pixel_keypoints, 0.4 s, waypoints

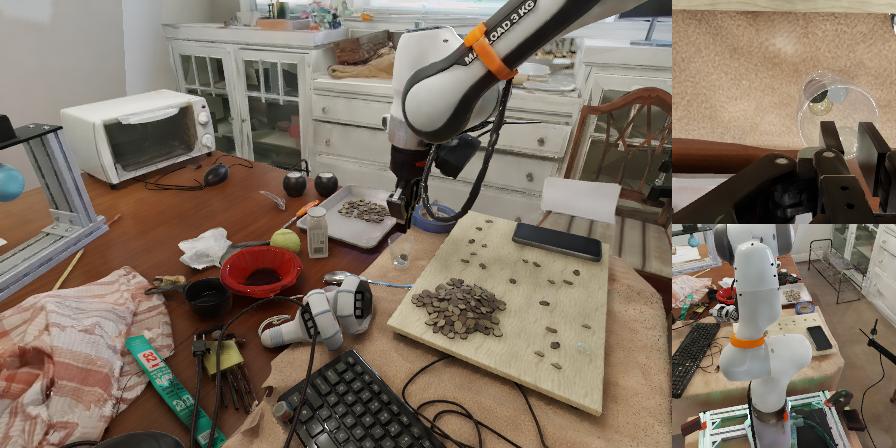R 133 0 772, 0 84 54, -53 45 -72, 16. Camera 501, 0 -86 -51

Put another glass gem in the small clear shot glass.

R572416505569497494565505509
